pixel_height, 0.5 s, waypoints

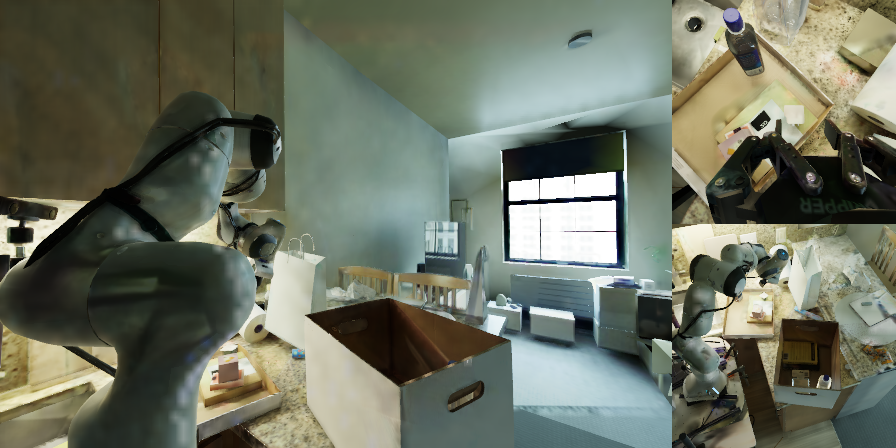R -353 288 947, -46 88 9, 19 0 98, 59. Camera 498, 0 -1 100, 100 1 0

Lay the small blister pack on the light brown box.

R237309210500500500501
